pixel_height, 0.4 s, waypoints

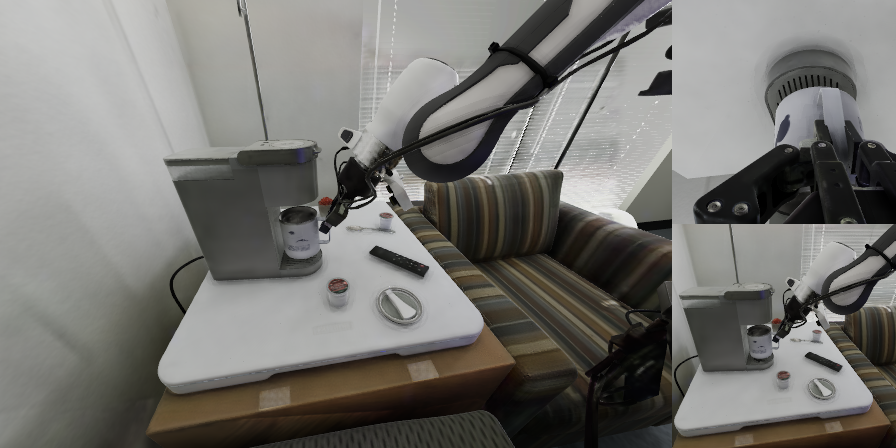R -29 251 422, -53 85 7, -14 0 -99, 15. Camera 375, -1 50 86, 100 2 0

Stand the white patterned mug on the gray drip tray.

R325234100500500500486
